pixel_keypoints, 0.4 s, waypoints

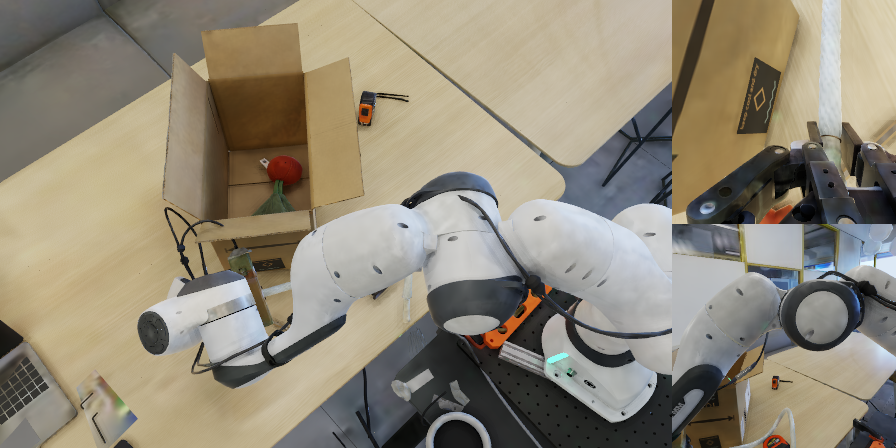R -162 147 1219, 35 -6 94, 34 94 -7, 17. Camera 1228, -1 -45 -89

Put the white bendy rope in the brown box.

R397642324433597334434613341
